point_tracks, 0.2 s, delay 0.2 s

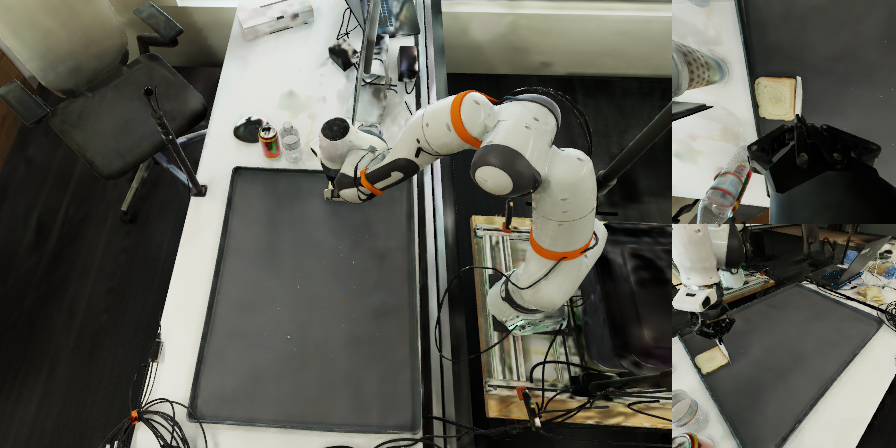R 6 -111 1373, 3 34 94, -9 94 -34, 2. Camera 1272, -1 -45 -89
0: (336.8, 171.4, 1.261)
1: (338.1, 185.5, 1.377)
2: (337.5, 191.9, 1.370)

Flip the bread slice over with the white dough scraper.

0: (336.3, 208.6, 1.229)
1: (341.8, 203.1, 1.346)
2: (340.8, 209.5, 1.348)
